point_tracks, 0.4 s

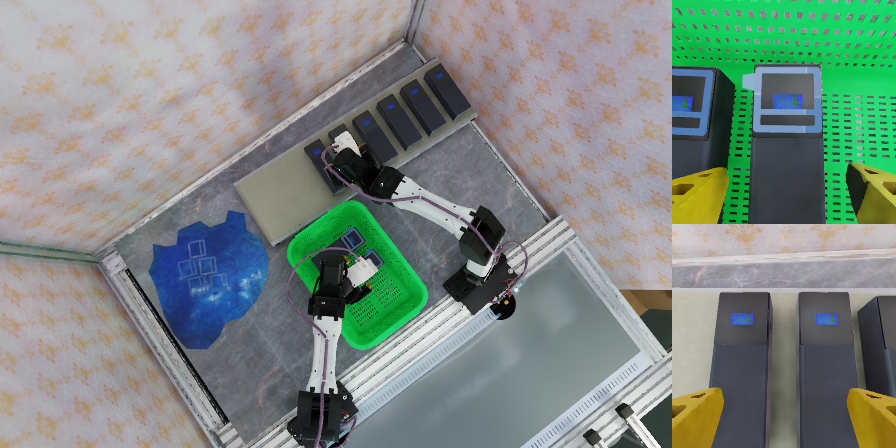R 23 -177 1307, -34 -42 84, 84 -54 7, 73. L 58 139 1339, 45 -24 86, 62 77 -11, 71. Camera 1424, 0 -13 -99
0: (361.2, 174.2, 1.207)
1: (330.1, 168.6, 1.304)
2: (358.5, 150.6, 1.311)
10: (337.7, 288.6, 1.236)
11: (367.0, 286.1, 1.334)
12: (346.6, 260.7, 1.344)

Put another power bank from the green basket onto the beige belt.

0: (361.3, 174.2, 1.207)
1: (330.1, 168.6, 1.304)
2: (358.5, 150.6, 1.311)
10: (339.2, 289.7, 1.251)
11: (368.2, 287.3, 1.349)
12: (347.9, 262.0, 1.360)
